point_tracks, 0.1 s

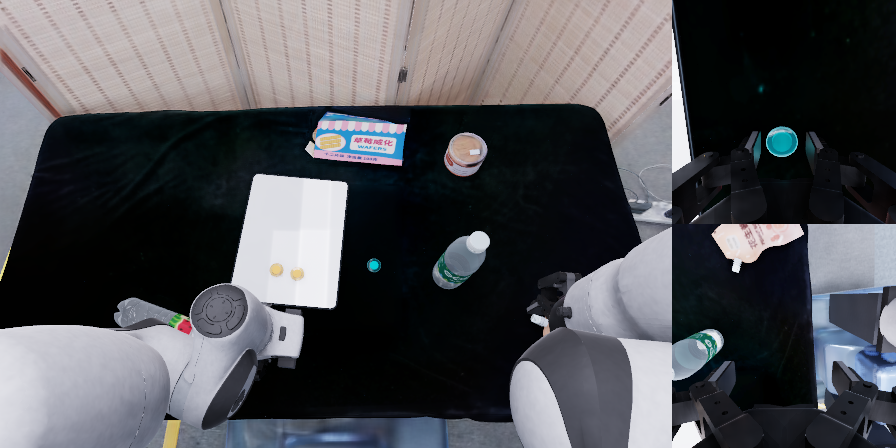R 261 157 532, 2 43 90, -10 90 -42, 85. L -135 238 811, 2 40 91, -10 91 -40, 41. Camera 857, -1 -39 -92
0: (590.3, 327.7, 0.424)
1: (535.7, 306.1, 0.554)
2: (544.4, 390.3, 0.510)
10: (254.1, 336.5, 0.701)
11: (263.9, 362.5, 0.799)
12: (269.2, 330.1, 0.823)

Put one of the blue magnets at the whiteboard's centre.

10: (255.8, 336.0, 0.704)
11: (265.2, 361.5, 0.802)
12: (270.3, 329.3, 0.827)
